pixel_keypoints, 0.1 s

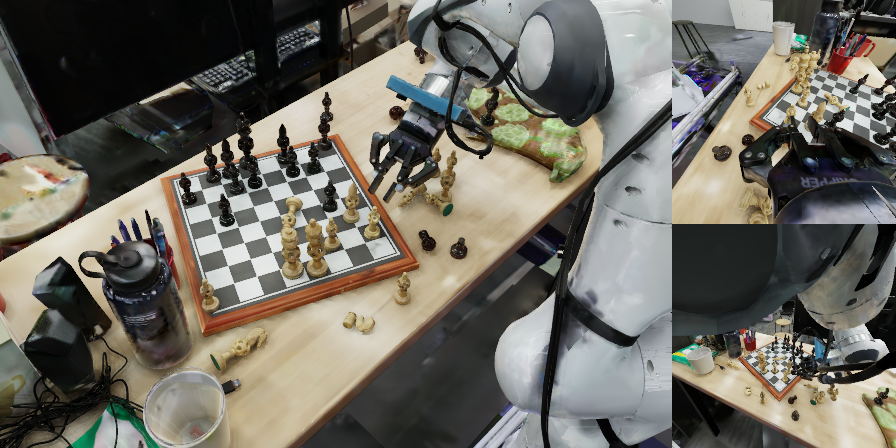R 79 -57 1011, -53 84 -6, -79 -48 38, 29. Camera 798, 0 -67 -74

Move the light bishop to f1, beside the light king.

R580331463558433480537417482
